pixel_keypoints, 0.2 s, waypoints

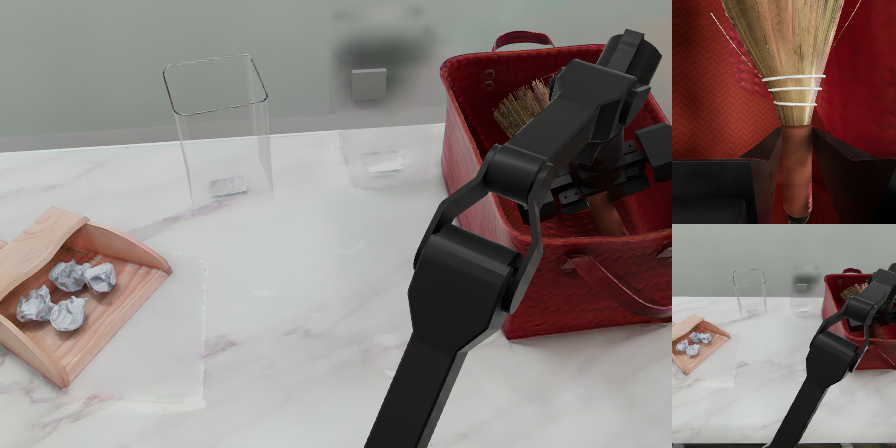R 313 -28 1000, 29 38 88, 93 -32 -17, 23. Camera 762, 0 -74 -67

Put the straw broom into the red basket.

R754416519747492512763486517
